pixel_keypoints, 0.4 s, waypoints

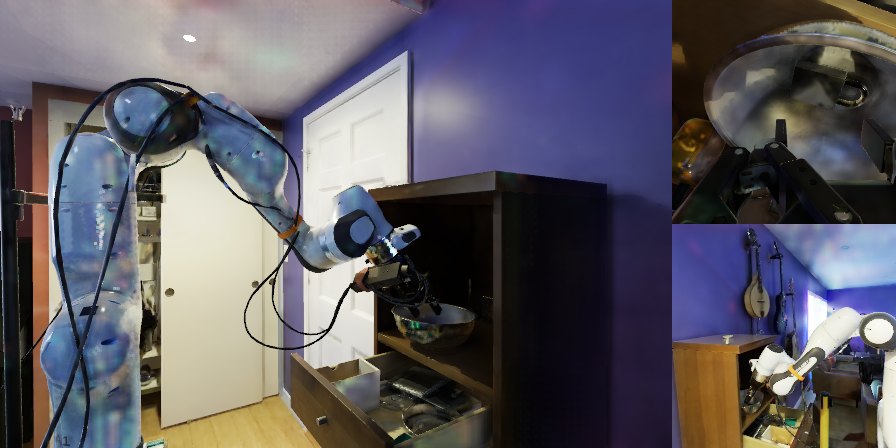R 214 207 774, 56 81 14, -62 30 72, 57. Camera 513, 1 -100 0

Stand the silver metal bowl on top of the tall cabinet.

R542553487584603514558618484
